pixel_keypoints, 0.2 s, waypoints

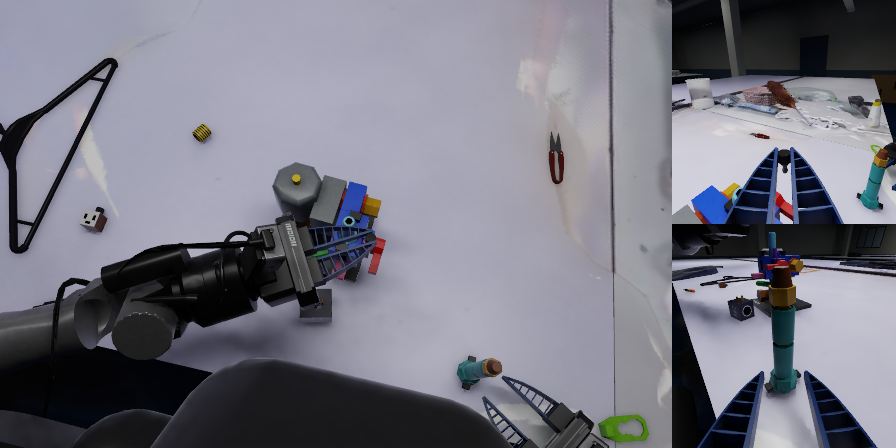R 242 251 678, -66 -62 43, 75 -62 25, 39. L 36 22 583, 96 -29 5, 29 89 -36, 12. Camera 776, 0 -37 -93

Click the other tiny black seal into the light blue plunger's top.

R733853500648777499676731501 L434561511523518511517498503
